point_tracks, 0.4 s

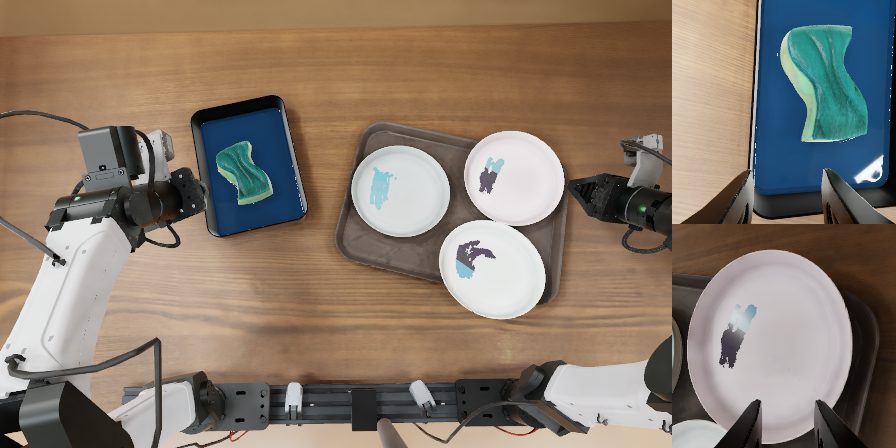R 406 -61 725, -35 -34 87, 91 8 40, 26. L -232 -49 712, 15 -17 97, 92 -34 -20, 35. Camera 790, -1 -30 -95
0: (651.9, 209.7, 0.620)
1: (570.9, 185.9, 0.716)
2: (590.2, 189.0, 0.734)
10: (152.0, 203.2, 0.595)
11: (207.8, 187.8, 0.707)
12: (179.2, 199.8, 0.718)

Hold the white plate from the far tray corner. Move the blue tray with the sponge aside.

0: (674.0, 175.3, 0.633)
1: (589.3, 169.7, 0.736)
2: (609.2, 169.7, 0.752)
10: (152.0, 163.8, 0.608)
11: (207.3, 169.8, 0.723)
12: (178.1, 179.8, 0.730)
